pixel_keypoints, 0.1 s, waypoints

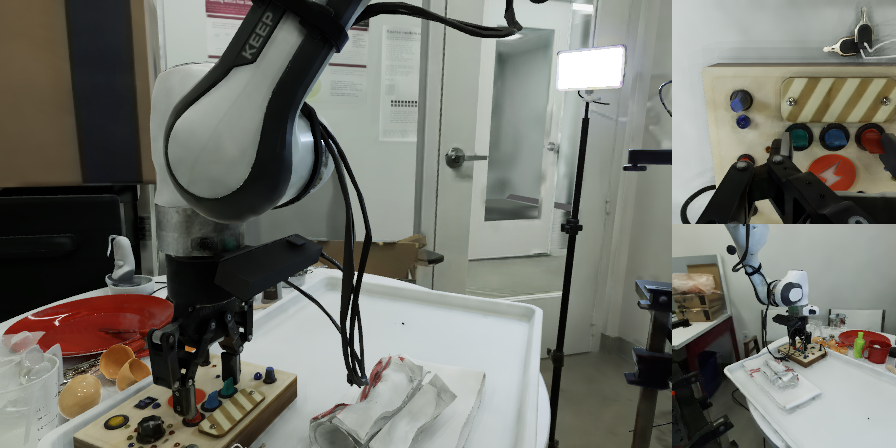R -140 188 497, 0 98 18, -43 16 -89, 69. Camera 328, 1 -98 -18

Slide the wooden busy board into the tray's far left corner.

R372600503406721519340793487
